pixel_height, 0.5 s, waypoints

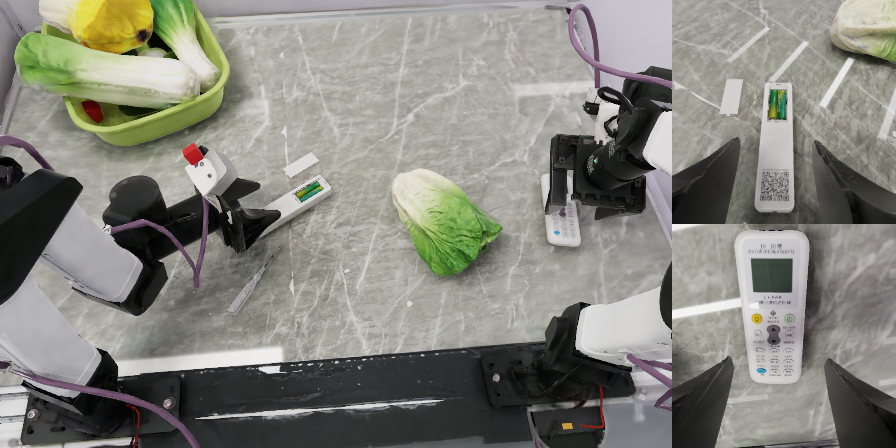R 370 659 400, 3 94 35, 99 1 -10, 76. L -109 638 399, 80 12 59, 59 -1 -81, 59. Camera 715, 0 87 49, 100 0 0

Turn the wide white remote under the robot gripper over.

R564208026502502500499 L262199076500500500501
